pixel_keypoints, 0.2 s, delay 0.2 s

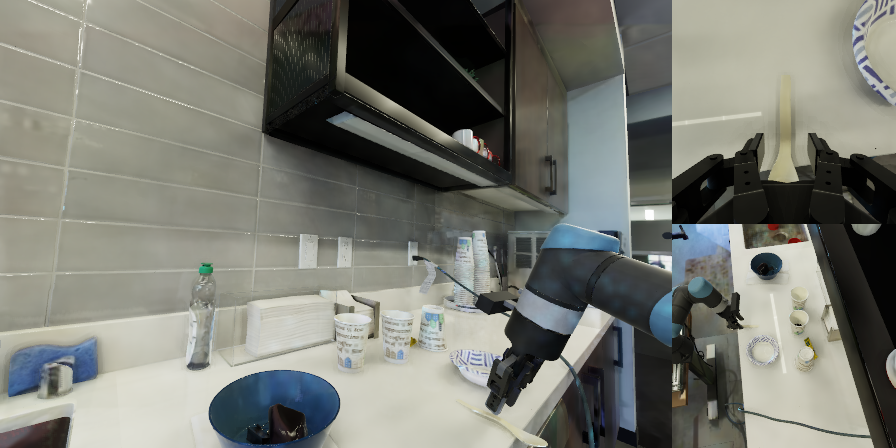R 281 293 455, -25 94 23, 83 8 54, 40. Camera 288, 5 -100 8

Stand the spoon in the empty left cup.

R693687503653784499673767504
